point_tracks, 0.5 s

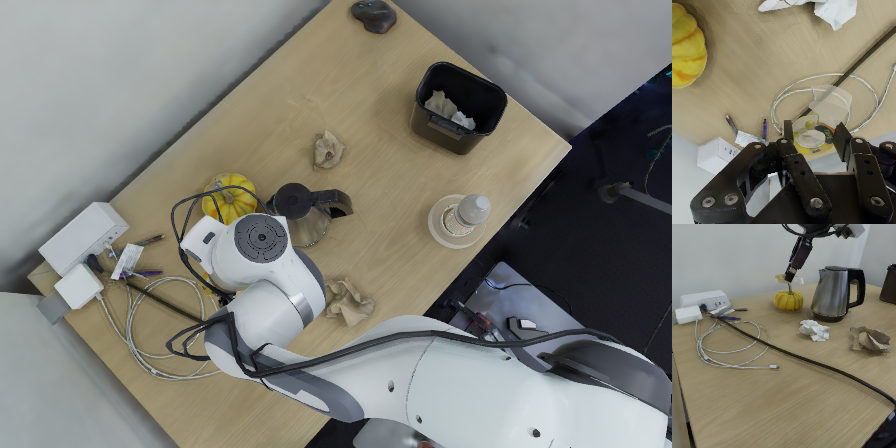R -228 112 877, -37 27 89, 18 96 -21, 42. Camera 1069, 0 -22 -98
0: (229.4, 270.6, 0.771)
1: (217.5, 266.0, 0.884)
2: (221.4, 297.0, 0.871)

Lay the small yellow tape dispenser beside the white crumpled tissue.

0: (228.8, 283.6, 0.848)
1: (219.1, 283.4, 0.958)
2: (218.8, 293.8, 0.953)
